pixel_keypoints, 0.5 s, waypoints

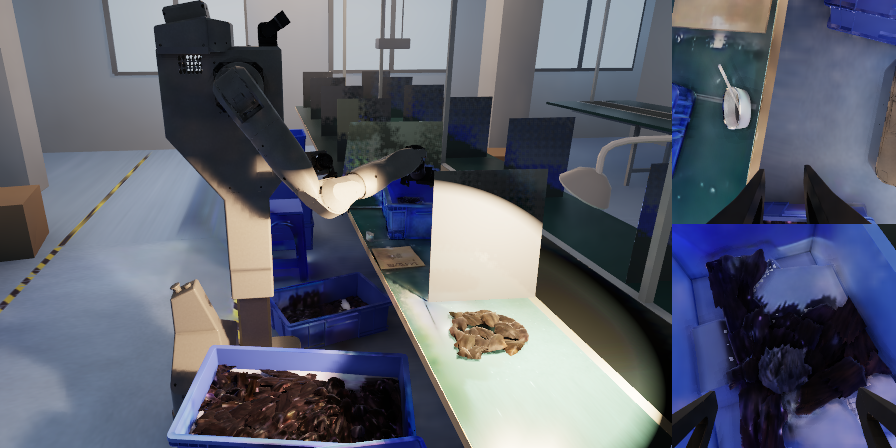R 335 -157 2025, 23 42 88, 95 10 -30, 87. L 34 -50 1994, 38 92 -2, -91 37 -19, 24. Base. Camera 751, 0 -94 -34

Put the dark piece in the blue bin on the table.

done
